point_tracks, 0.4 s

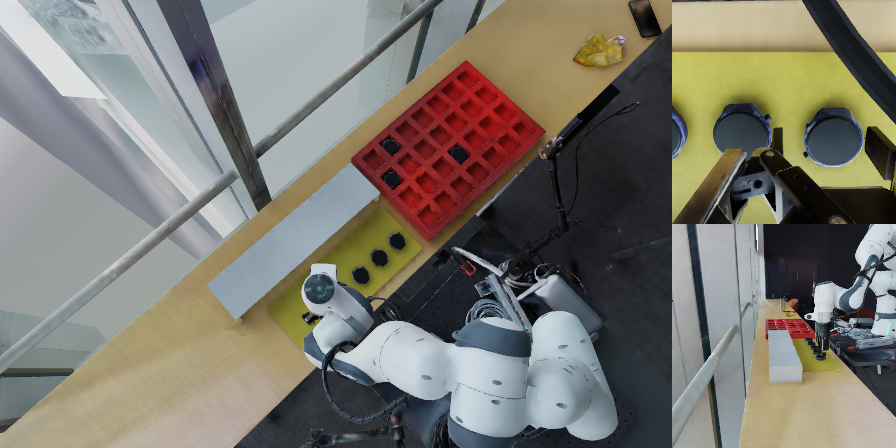R -28 236 1419, 3 29 96, -73 66 -18, 64. Camera 1466, 1 -28 -96
0: (324.1, 301.4, 1.304)
1: (337.1, 297.1, 1.426)
2: (315.2, 317.6, 1.411)

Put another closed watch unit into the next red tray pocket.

0: (321.7, 303.1, 1.307)
1: (333.9, 298.6, 1.430)
2: (311.3, 318.2, 1.414)
